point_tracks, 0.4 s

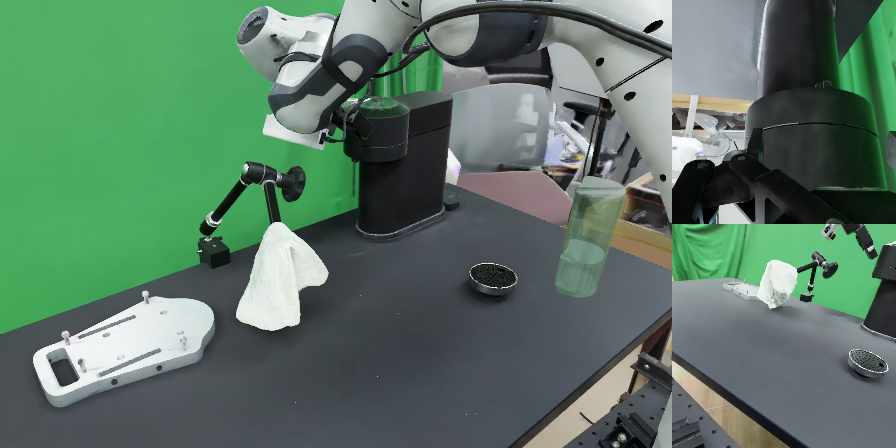R 30 -176 1099, 47 37 80, -75 -30 58, 83. Camera 596, 0 -89 -46
0: (321.9, 104.6, 1.003)
1: (371.0, 142.7, 1.069)
2: (331.9, 132.0, 1.129)

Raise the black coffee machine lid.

0: (332.5, 102.2, 1.025)
1: (380.1, 140.5, 1.089)
2: (341.3, 130.1, 1.151)
